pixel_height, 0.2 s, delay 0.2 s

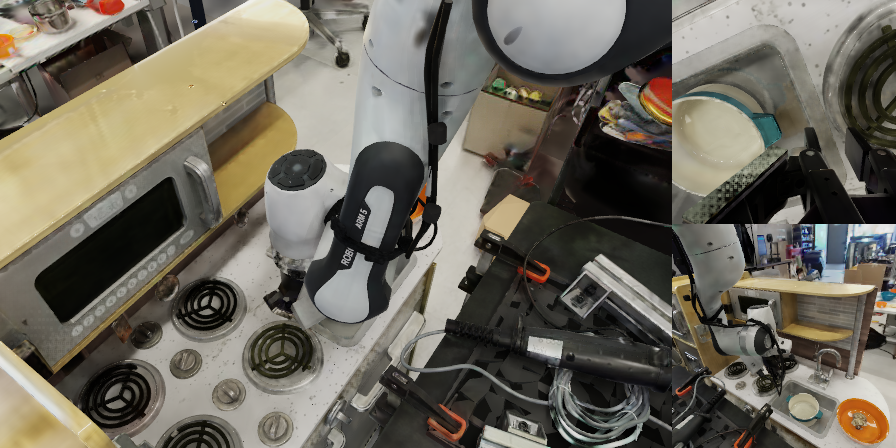R -49 744 486, -1 100 9, -83 4 -56, 26. Camera 867, 0 74 67, 100 0 0

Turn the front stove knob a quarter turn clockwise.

R305338142495469495505
